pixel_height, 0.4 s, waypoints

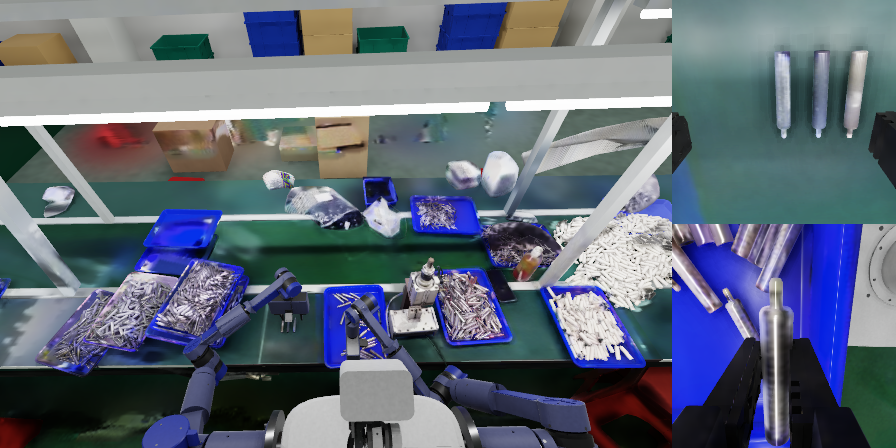R 20 1228 470, 0 100 0, 1 0 -100, 10. L -219 1226 605, 0 100 -7, -100 0 1, 69. Camera 1310, -2 74 67, 100 3 0

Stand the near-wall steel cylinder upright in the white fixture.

R370339089545489479490 L292318084500500500501
